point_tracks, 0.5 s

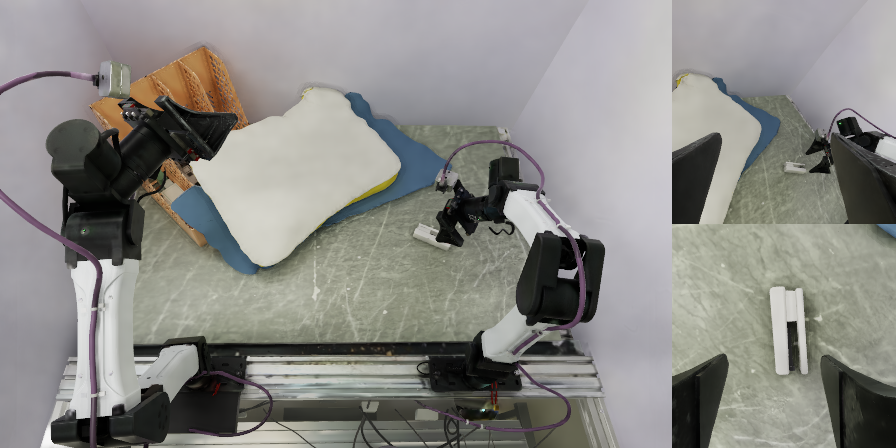R 273 4 1019, -61 11 79, 49 -73 48, 77. L -193 -166 628, 53 -77 35, 72 19 -67, 91. Camera 963, 4 -52 -85
0: (488.3, 220.0, 0.925)
1: (437.9, 239.9, 0.996)
2: (451.8, 211.6, 1.042)
10: (158.0, 173.3, 0.586)
11: (230.6, 117.1, 0.591)
12: (193.8, 116.4, 0.665)

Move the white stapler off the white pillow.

0: (482.5, 220.7, 0.950)
1: (434.8, 242.6, 1.020)
2: (446.6, 214.2, 1.067)
10: (157.9, 173.3, 0.586)
11: (230.6, 117.1, 0.591)
12: (193.7, 116.3, 0.665)
